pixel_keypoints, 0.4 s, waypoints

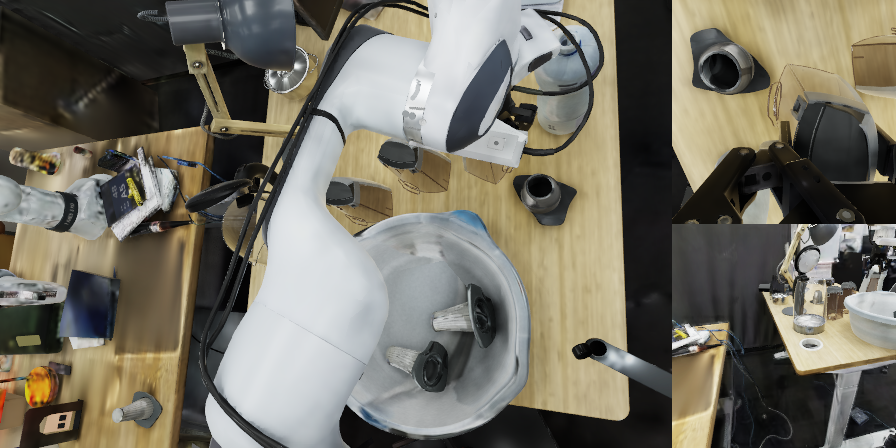R 231 -141 692, 34 24 91, -87 -28 40, 58. Camera 869, -43 -18 -88

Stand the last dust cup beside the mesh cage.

R641308567656362570633356545
